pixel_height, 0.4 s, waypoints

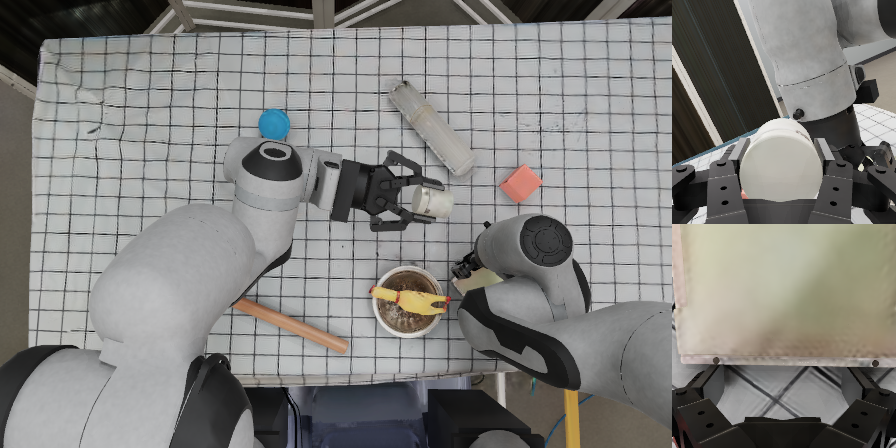R 279 994 46, 0 100 0, -79 0 -62, 82. L 153 816 121, 98 8 -20, -22 35 -91, 44. Camera 1004, 0 99 10, 100 0 0

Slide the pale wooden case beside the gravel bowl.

R491267014500508501500 L446193188502501478460
